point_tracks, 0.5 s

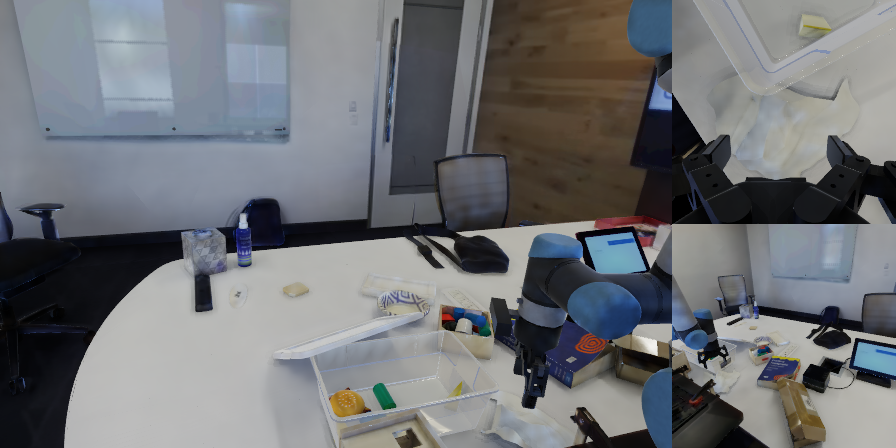R 356 309 786, -4 94 33, 23 -32 92, 85. Camera 661, 4 -94 -34
0: (536.1, 333.0, 0.746)
1: (529.0, 407.0, 0.738)
2: (518.8, 369.3, 0.835)

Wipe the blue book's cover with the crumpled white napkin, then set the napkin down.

0: (534.1, 344.3, 0.756)
1: (525.1, 410.5, 0.764)
2: (518.5, 384.4, 0.829)
